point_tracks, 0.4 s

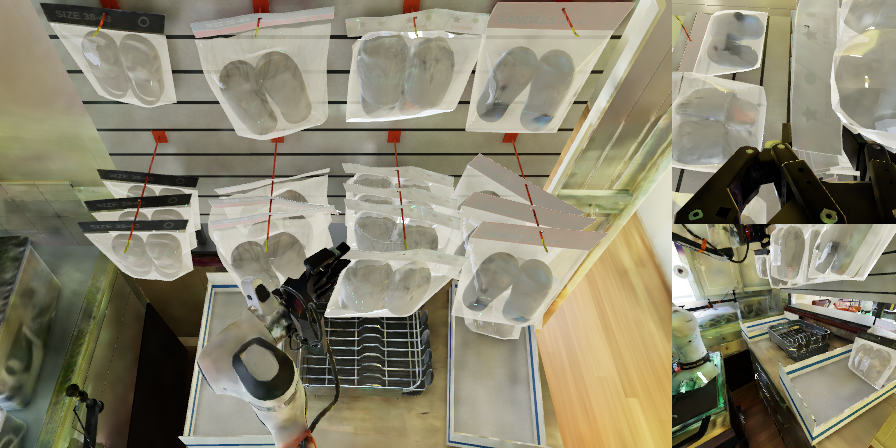R 16 62 999, 71 -59 39, 4 59 81, 43. Camera 1504, 0 -59 -80
0: (299.7, 294.1, 0.952)
1: (343.7, 246.6, 0.973)
2: (344.5, 263.6, 1.024)

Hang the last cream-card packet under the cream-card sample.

0: (301.2, 291.7, 0.954)
1: (345.6, 250.4, 0.992)
2: (345.8, 256.7, 1.011)
